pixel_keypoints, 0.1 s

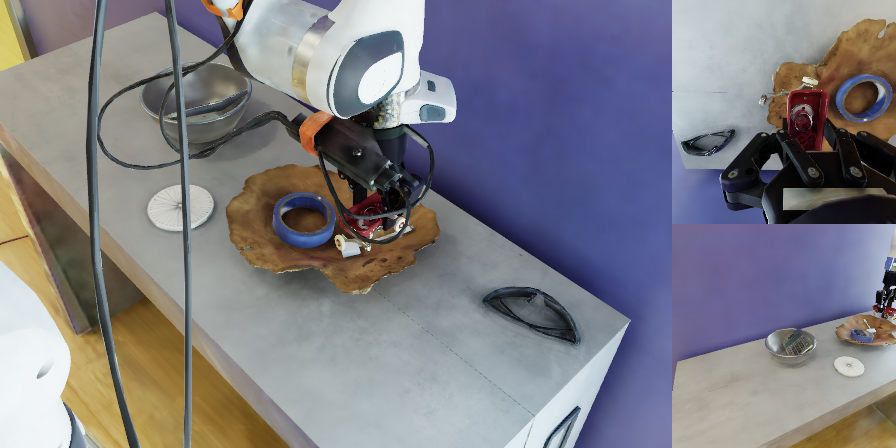R 51 -15 972, 0 73 69, -69 -50 52, 50. Camera 788, 0 -72 -70

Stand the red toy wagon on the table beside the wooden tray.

R561407450564523466547505445
